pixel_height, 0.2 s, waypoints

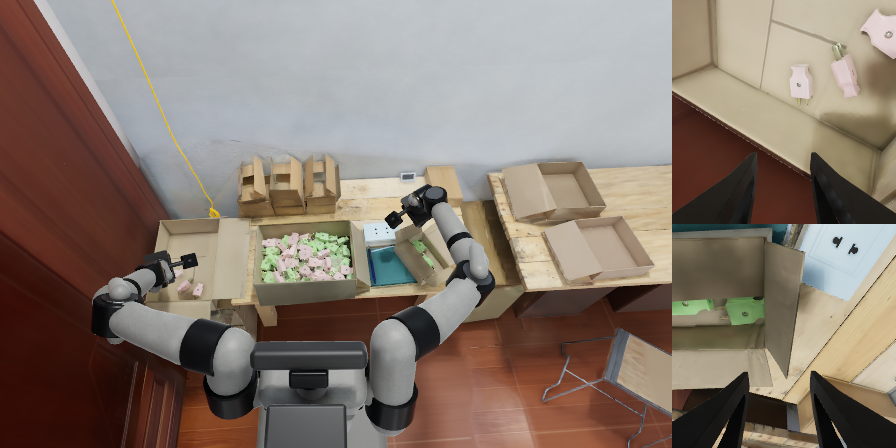R 273 1098 718, 15 99 8, -48 0 88, 42. L -542 1168 573, -24 87 43, 27 49 -83, 36. Camera 1239, 1 84 54, 100 -1 0

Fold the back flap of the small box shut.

R417220142500500500502 L164268074500500500499
